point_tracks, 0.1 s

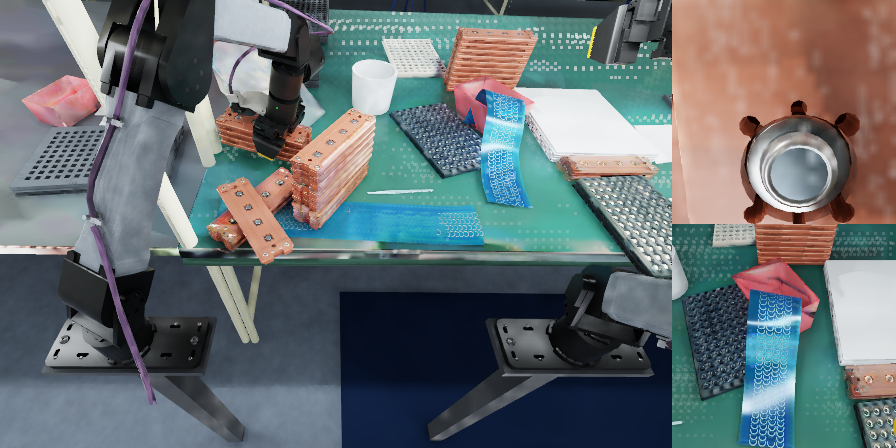R 390 -228 435, -1 -30 95, 100 3 2, 93. L -130 -172 734, -26 52 81, 34 -74 58, 60. Camera 498, 3 -64 -77
0: (748.9, 20.8, 0.321)
1: (596.3, 44.7, 0.434)
2: (682.9, 48.1, 0.436)
10: (283.3, 99.3, 0.637)
11: (283.9, 134.0, 0.758)
12: (267.6, 156.3, 0.711)

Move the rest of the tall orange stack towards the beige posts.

0: (748.9, 20.9, 0.321)
1: (596.3, 44.7, 0.434)
2: (682.9, 48.0, 0.436)
10: (284.9, 113.0, 0.660)
11: (279.7, 152.5, 0.765)
12: (271.7, 162.5, 0.740)
